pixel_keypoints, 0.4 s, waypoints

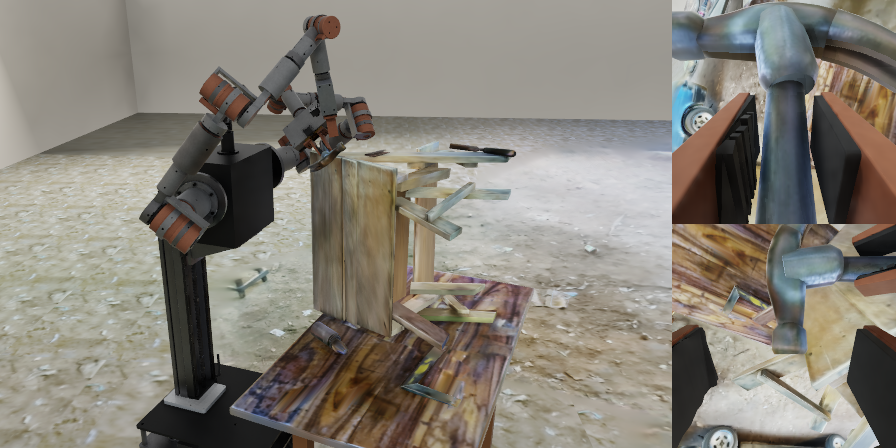R -10 -272 1689, 17 88 44, -7 -43 90, 57. L -36 -224 1786, 47 76 -44, -76 61 24, 22. Camera 1093, 0 -94 -34

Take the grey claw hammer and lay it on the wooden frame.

R488293500496360497495348502 L471348500487391498491385501
